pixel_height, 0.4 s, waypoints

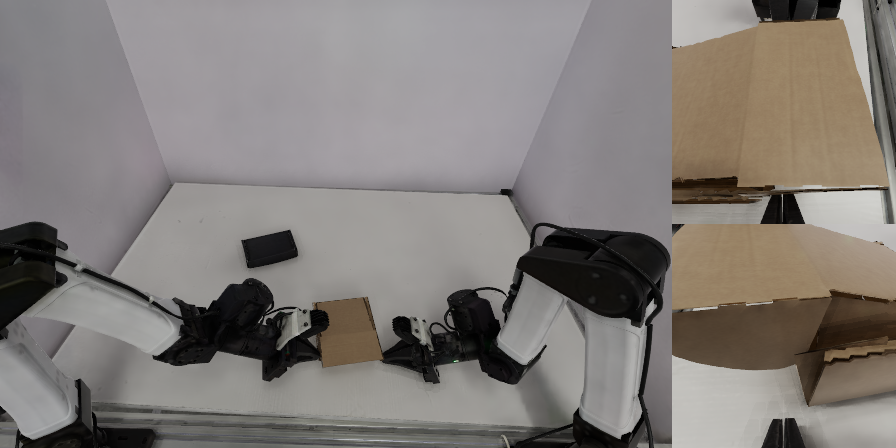R 112 656 349, -92 39 3, 4 2 100, 0. L -34 614 332, 79 60 12, 15 0 -99, 0. Camera 675, 1 66 75, 100 -1 0

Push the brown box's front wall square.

R388355032502500509500
